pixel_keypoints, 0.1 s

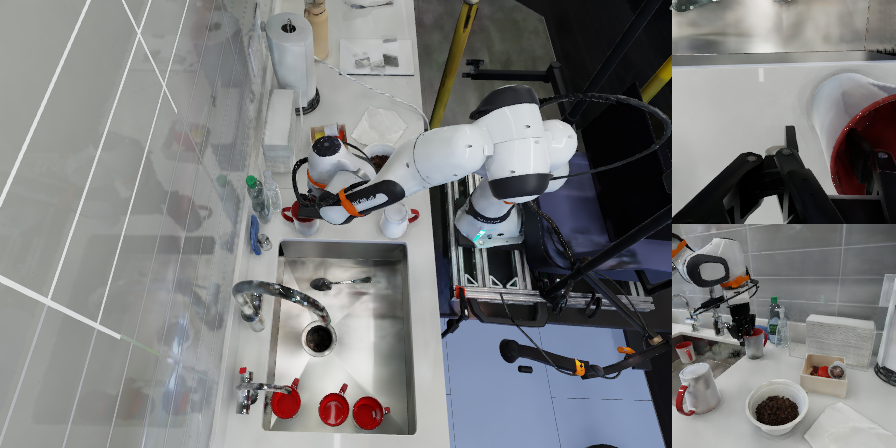R -48 -31 1329, -7 46 89, -100 -9 -3, 38. Camera 1262, 0 -45 -89

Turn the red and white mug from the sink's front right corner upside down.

R485454498491484498475483498
